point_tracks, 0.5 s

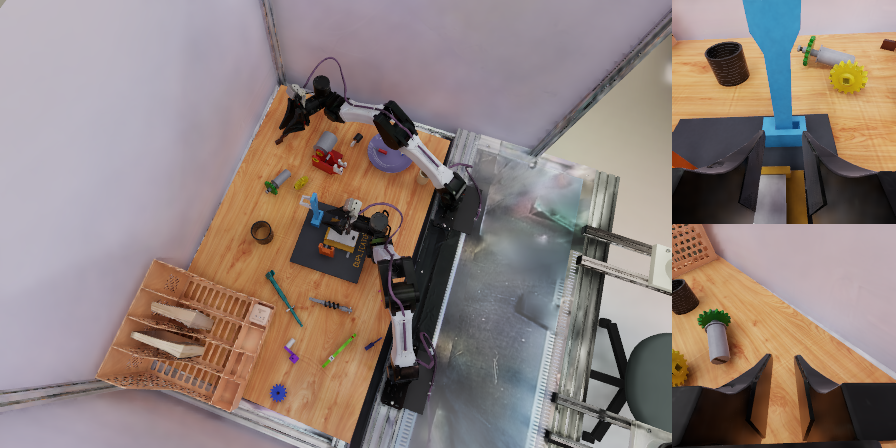R -185 -340 1420, -84 52 -15, -54 -76 38, 24. L -28 -22 1347, -95 -30 10, 32 -89 34, 34. Camera 1349, 0 -30 -95
0: (312.7, 112.5, 1.437)
1: (287.2, 132.8, 1.411)
2: (281.2, 124.6, 1.428)
10: (361.6, 228.2, 1.335)
11: (330.3, 210.4, 1.356)
12: (325.2, 224.4, 1.338)

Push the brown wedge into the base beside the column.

0: (312.9, 112.3, 1.459)
1: (288.5, 133.0, 1.433)
2: (282.0, 124.4, 1.445)
10: (361.6, 228.2, 1.335)
11: (330.3, 210.5, 1.356)
12: (325.2, 224.4, 1.338)
